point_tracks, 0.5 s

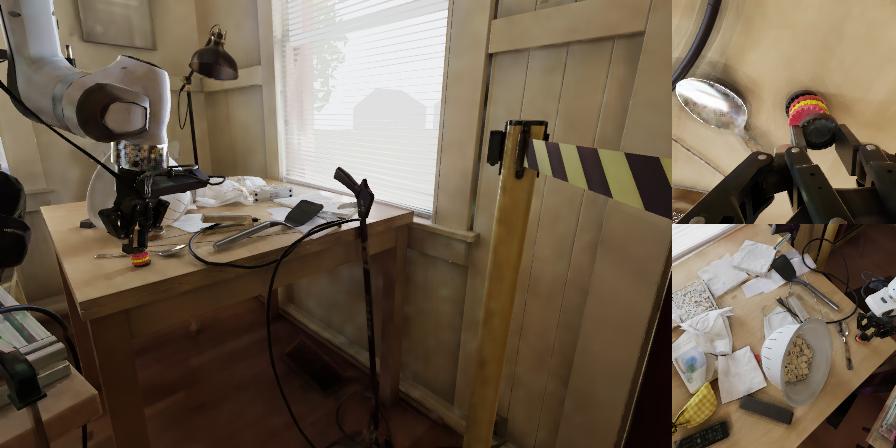R -401 43 712, -24 90 36, -40 25 -88, 30. Camera 283, 0 -96 -28
0: (137.7, 189.1, 0.669)
1: (146.3, 241.6, 0.735)
2: (123.7, 249.3, 0.690)

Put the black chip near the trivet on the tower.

0: (139.5, 191.4, 0.672)
1: (145.1, 244.5, 0.732)
2: (129.6, 250.0, 0.701)
